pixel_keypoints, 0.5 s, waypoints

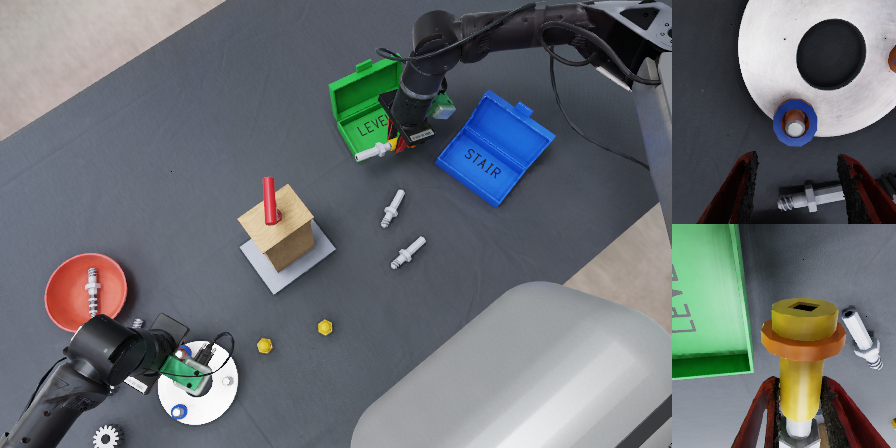R 102 -144 898, -15 48 87, 46 81 -37, 19. L -269 208 815, 0 27 96, -49 84 -24, 47. Camera 919, 0 -28 -96

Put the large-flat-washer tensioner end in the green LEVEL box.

R564282524553328529560344539 L310690511325719510348668509
